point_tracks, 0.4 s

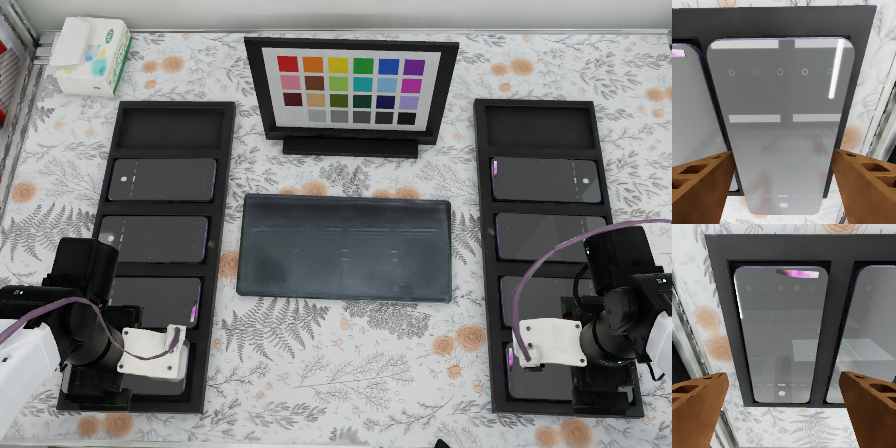R 312 178 789, 2 43 90, 4 -90 43, 88. L -279 185 814, 2 40 92, -1 92 -40, 75. Camera 863, -2 -42 -91
0: (615.2, 337.9, 0.681)
1: (584.7, 405.8, 0.766)
2: (573.6, 321.8, 0.812)
10: (90.3, 343.9, 0.704)
11: (119.9, 400.8, 0.795)
12: (130.5, 328.4, 0.833)

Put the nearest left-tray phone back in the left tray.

0: (615.2, 337.9, 0.681)
1: (584.8, 406.1, 0.766)
2: (573.5, 321.7, 0.813)
10: (91.9, 347.3, 0.709)
11: (124.1, 395.5, 0.805)
12: (132.9, 332.5, 0.836)
